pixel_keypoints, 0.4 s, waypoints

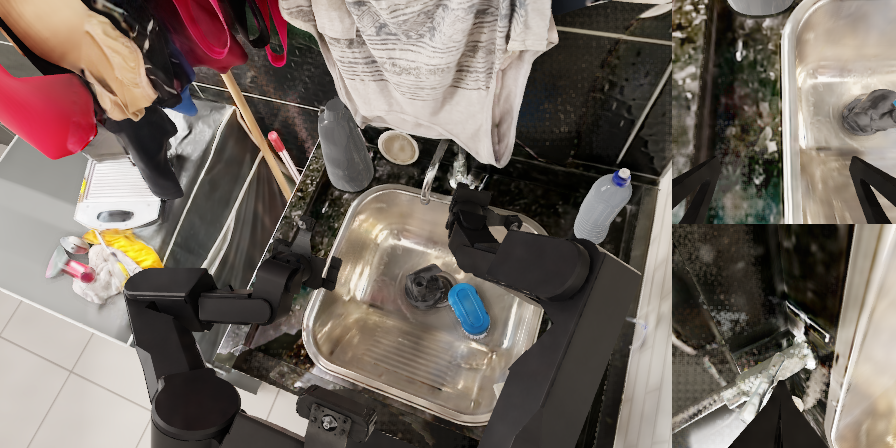R 281 -72 1069, 22 -56 80, -14 79 59, 0. L -39 71 1067, 39 -16 91, 90 28 -34, 99. Camera 1029, -19 -43 -88

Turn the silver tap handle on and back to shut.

R630512482632453477629464479
